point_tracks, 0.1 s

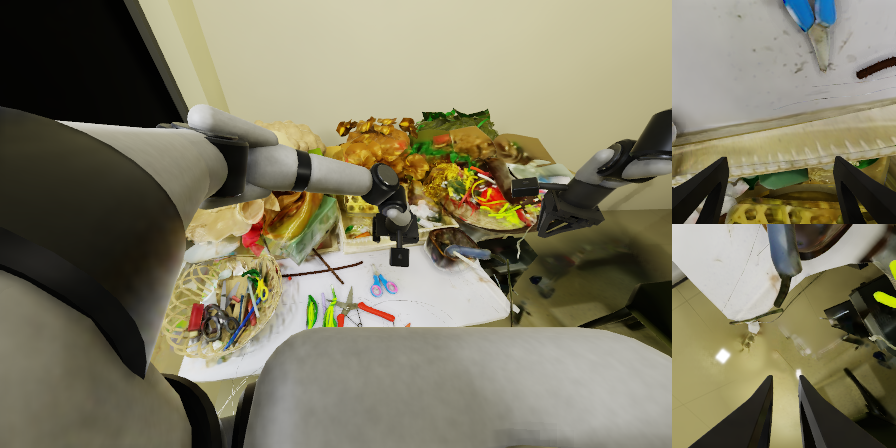R 472 15 484, -1 70 72, 46 -63 62, 16. L 156 47 611, 5 51 86, -100 -5 8, 67. Base. Camera 574, 0 -69 -72
0: (589.3, 187.1, 0.398)
1: (545.3, 236.0, 0.473)
2: (543.0, 225.5, 0.495)
10: (399.4, 218.0, 0.508)
11: (375.2, 239.5, 0.615)
12: (406.3, 241.2, 0.607)
base: (0.000, 0.000, 0.000)

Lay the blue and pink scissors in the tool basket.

0: (589.2, 187.1, 0.398)
1: (545.1, 236.1, 0.473)
2: (542.8, 225.4, 0.496)
10: (397.0, 226.7, 0.496)
11: (374.3, 248.7, 0.600)
12: (402.9, 255.1, 0.585)
